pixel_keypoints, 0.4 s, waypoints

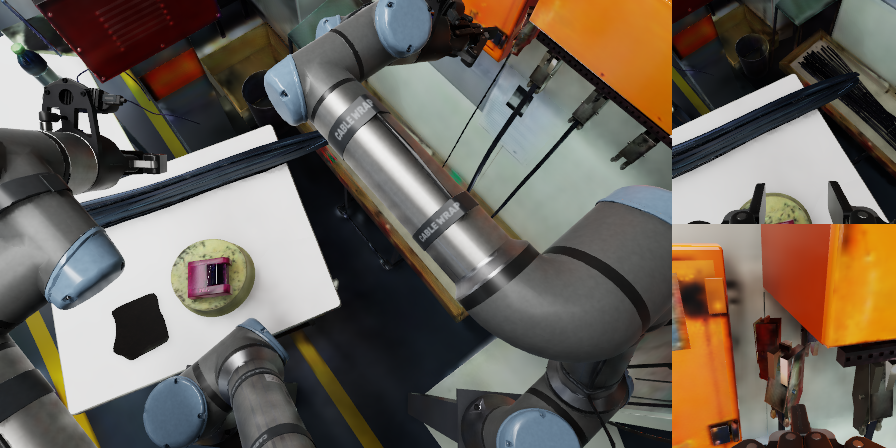R 275 -340 712, 91 -22 35, 35 87 -36, 0. L -310 -103 655, 10 -17 98, 99 7 -8, 46. Camera 1071, -4 -36 -93

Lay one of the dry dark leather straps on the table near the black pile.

R598223501650210501656223501 L298331635362332594334333610
